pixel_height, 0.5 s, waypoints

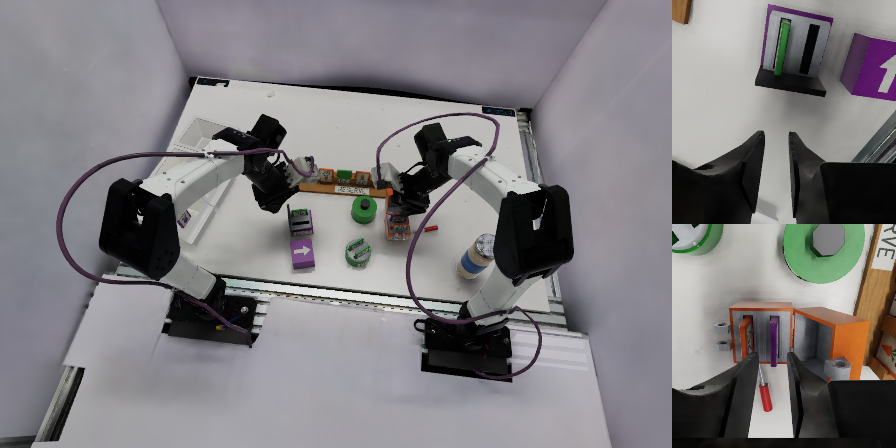R 186 799 468, -51 86 -3, -4 0 100, 23. L -133 781 466, 33 94 9, 32 -3 -95, 21. Camera 891, 2 88 47, 100 -2 0

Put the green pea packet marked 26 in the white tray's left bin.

R400209092500500502499 L300205094506520497501
